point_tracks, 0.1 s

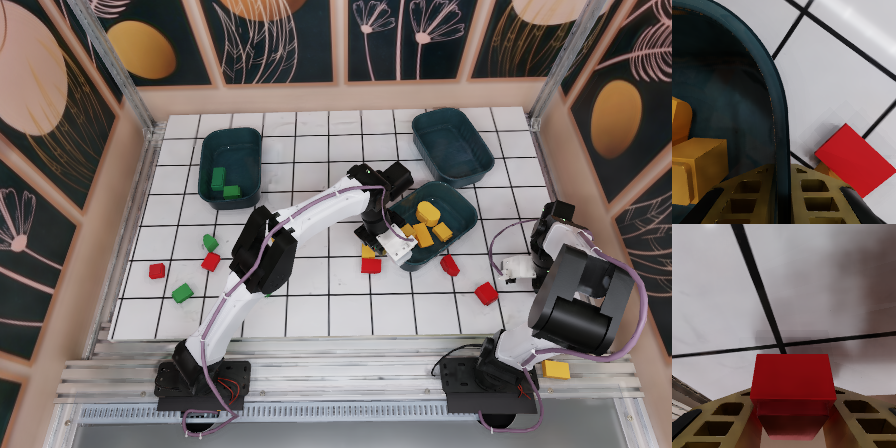R 493 139 970, 41 53 74, 17 -85 50, 31. L 122 56 1000, 30 59 75, -79 59 -15, 4. Camera 956, -2 -50 -87
0: (547.5, 260.3, 0.880)
1: (550.3, 294.5, 0.957)
2: (548.5, 274.4, 0.982)
10: (375.6, 217.0, 0.911)
11: (383.2, 250.7, 0.998)
12: (391.1, 244.6, 1.002)

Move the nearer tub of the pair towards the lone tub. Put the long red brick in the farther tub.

0: (551.5, 233.1, 0.860)
1: (553.5, 262.4, 0.946)
2: (552.9, 254.5, 0.956)
10: (378.3, 207.2, 0.870)
11: (386.1, 242.5, 0.959)
12: (392.9, 237.3, 0.962)
